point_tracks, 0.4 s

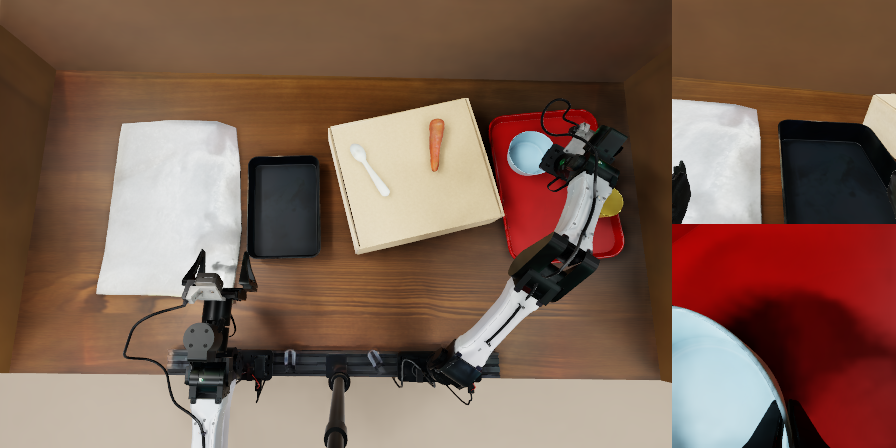R 561 -166 1059, 9 -28 96, 89 45 5, 5. L -241 72 874, 5 -96 26, 99 2 -12, 95. Camera 1056, 0 -18 -98
0: (572.2, 167.1, 0.945)
1: (546.7, 158.1, 1.059)
2: (555.0, 162.5, 1.060)
10: (217.0, 314.3, 0.843)
11: (249.7, 258.0, 0.867)
12: (198.6, 256.7, 0.881)

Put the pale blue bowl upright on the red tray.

0: (574.2, 169.4, 0.948)
1: (549.2, 160.5, 1.062)
2: (555.7, 164.2, 1.063)
10: (217.0, 314.3, 0.843)
11: (249.7, 258.0, 0.867)
12: (198.6, 256.6, 0.881)
